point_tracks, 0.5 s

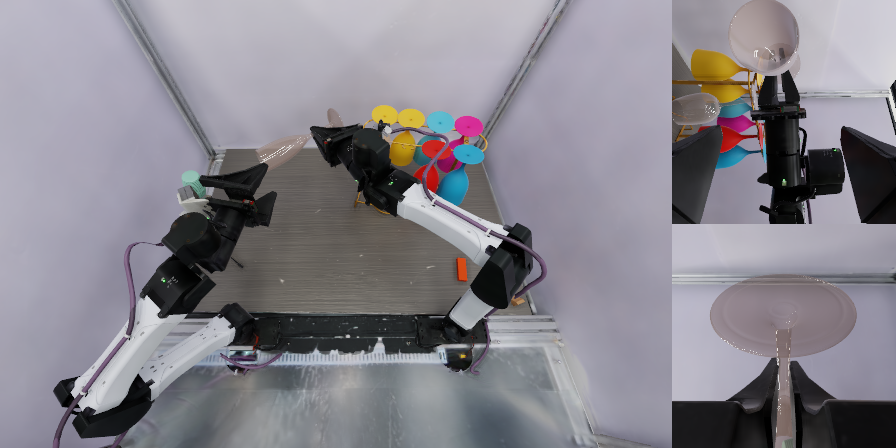R -45 -224 649, -45 -75 48, 6 51 86, 9. L -150 -85 560, 21 -85 49, -1 -50 -87, 87. Camera 855, -3 -49 -87
0: (340.2, 163.6, 0.592)
1: (316.8, 127.1, 0.637)
2: (318.2, 136.6, 0.662)
10: (243.3, 232.7, 0.501)
11: (258.0, 165.8, 0.513)
12: (270.4, 198.3, 0.606)

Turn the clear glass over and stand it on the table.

0: (339.9, 163.4, 0.588)
1: (315.9, 128.3, 0.636)
2: (316.8, 135.0, 0.653)
10: (244.1, 232.9, 0.503)
11: (258.7, 166.4, 0.516)
12: (271.0, 198.9, 0.608)
